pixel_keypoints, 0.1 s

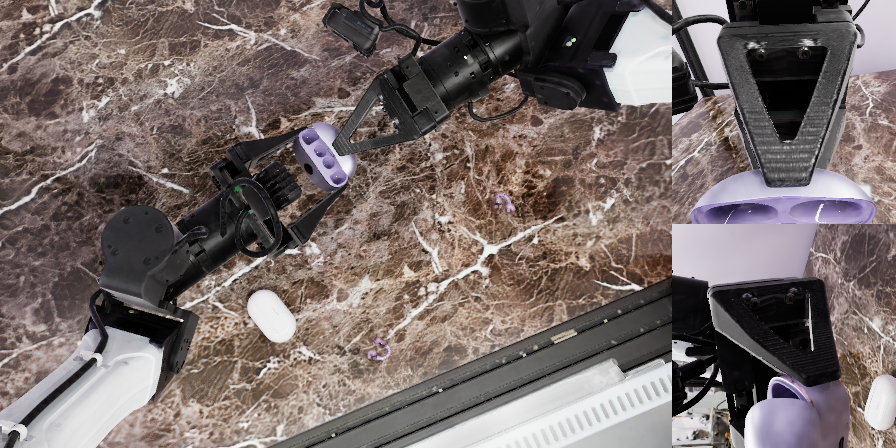R 11 -77 586, -83 53 15, 10 -12 99, 25. L -19 -59 602, 80 -58 17, 57 82 8, 64. Camera 753, 0 -19 -98

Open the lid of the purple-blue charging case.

R617275547517374509513382502 L380516507503461509458361513
